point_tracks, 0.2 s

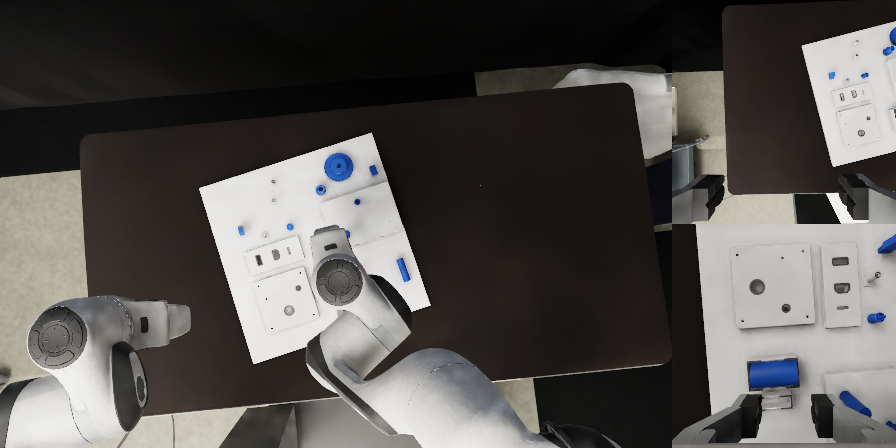R 6 106 1176, 1 7 100, -25 -97 7, 35. L -324 155 982, -2 9 100, 100 -7 2, 78. Camera 1285, 0 -10 -99
0: (339.2, 280.2, 1.056)
1: (342.7, 292.9, 1.174)
2: (335.7, 265.3, 1.178)
10: (107.2, 326.9, 0.862)
11: (164.4, 318.6, 0.983)
12: (103.0, 323.1, 0.981)

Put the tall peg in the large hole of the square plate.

0: (343.0, 270.8, 1.048)
1: (340.8, 288.8, 1.164)
2: (343.6, 255.8, 1.170)
10: (107.3, 326.8, 0.863)
11: (164.4, 318.5, 0.983)
12: (103.0, 323.1, 0.981)
